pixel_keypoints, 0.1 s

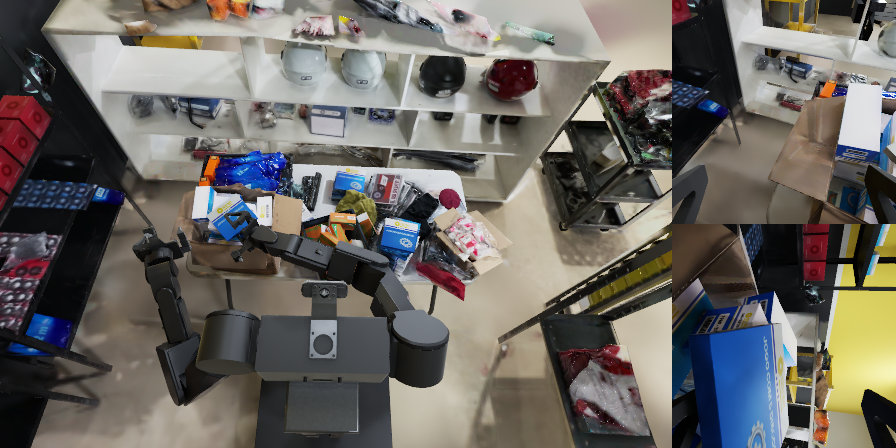R -339 4 1247, -86 -34 39, -13 -59 -80, 99. L -533 34 1163, -31 -61 73, 95 -27 18, 99. Camera 1439, 2 -50 -87

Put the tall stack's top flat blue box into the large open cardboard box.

R434525496412522500400487494 L328556500348508500309524500
